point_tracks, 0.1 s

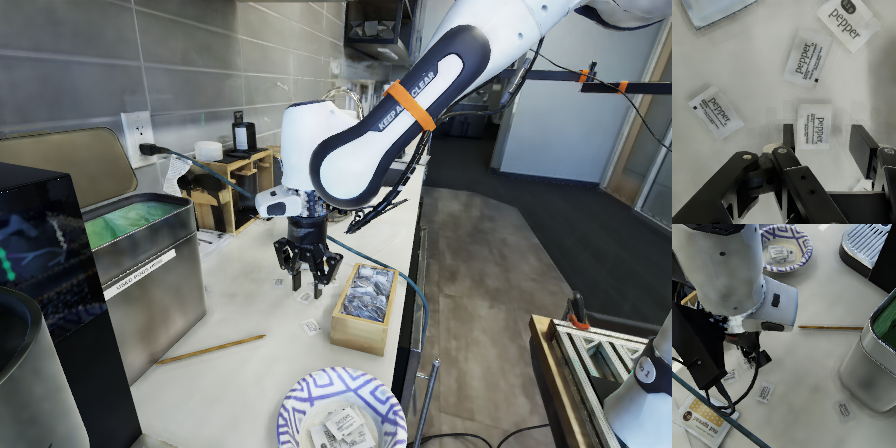R -57 127 640, -4 91 41, 89 22 -41, 46. Camera 400, 6 -91 -40
0: (307.4, 233.9, 0.591)
1: (293.4, 283.5, 0.653)
2: (321.7, 293.6, 0.627)

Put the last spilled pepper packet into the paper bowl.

0: (306.0, 236.6, 0.599)
1: (291.0, 285.6, 0.660)
2: (319.3, 295.7, 0.634)
